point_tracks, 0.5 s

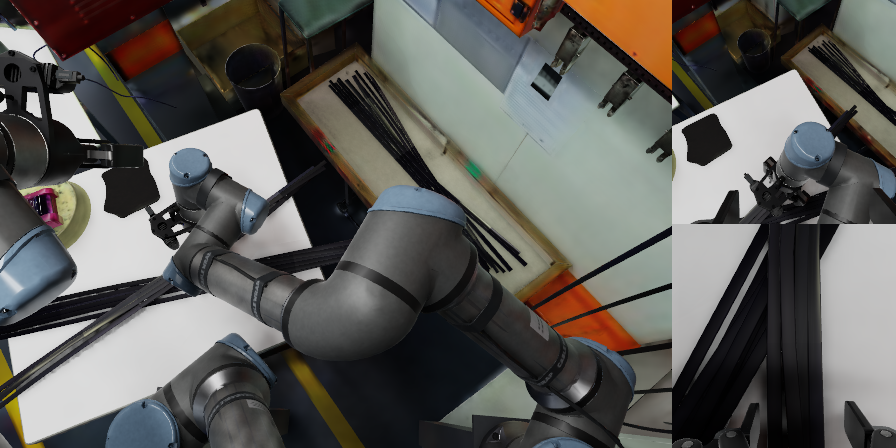R -314 52 1116, -16 51 85, -63 -71 31, 60. L -313 -98 648, 9 -14 99, 99 7 -8, 88. Camera 1607, -4 -36 -93
0: (199.0, 219.8, 1.014)
1: (212.7, 258.3, 1.104)
2: (194.4, 233.7, 1.129)
10: (47.9, 152.2, 0.530)
11: (146.2, 155.6, 0.643)
12: (71.8, 150.7, 0.653)

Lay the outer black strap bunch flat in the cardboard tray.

0: (201.8, 224.6, 1.040)
1: (215.0, 261.9, 1.129)
2: (197.0, 237.6, 1.154)
